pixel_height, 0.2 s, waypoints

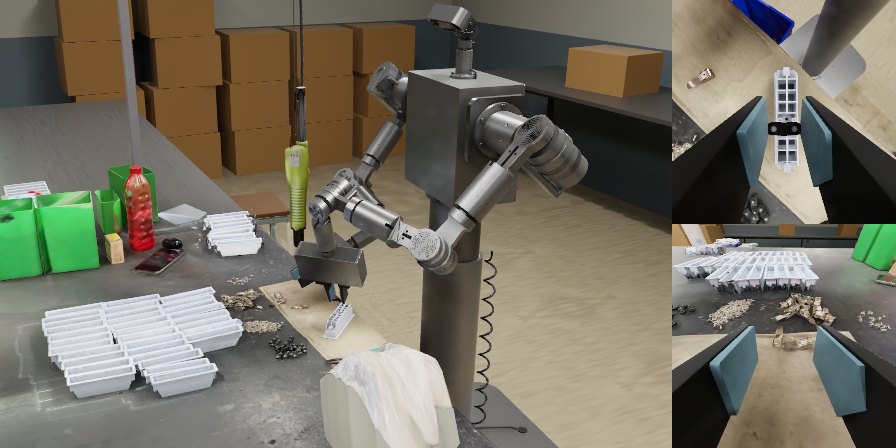R -92 806 1808, -84 42 -35, -39 -1 92, 42. L 5 784 1654, 15 90 40, 94 0 -35, 23. Camera 871, 0 34 94, 100 0 0

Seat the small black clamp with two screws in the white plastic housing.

R300277065500500500499 L338296084501499500494
